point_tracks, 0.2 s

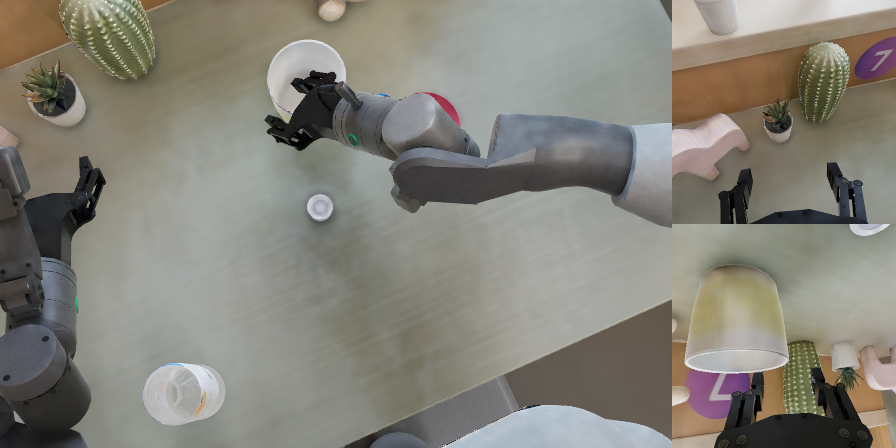R -54 -135 969, -55 -24 80, -57 81 -15, 45. L -290 -47 857, -21 -69 70, 97 -24 5, 72. Camera 1038, 0 -18 -98
0: (348.1, 119.6, 0.872)
1: (305.1, 82.2, 0.973)
2: (272.2, 127.6, 0.964)
10: (43.3, 262.8, 0.774)
11: (92.1, 165.7, 0.860)
12: (1.5, 188.0, 0.855)

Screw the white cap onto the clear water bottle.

0: (356.5, 152.1, 0.866)
1: (318.4, 109.3, 0.969)
2: (281.0, 155.1, 0.959)
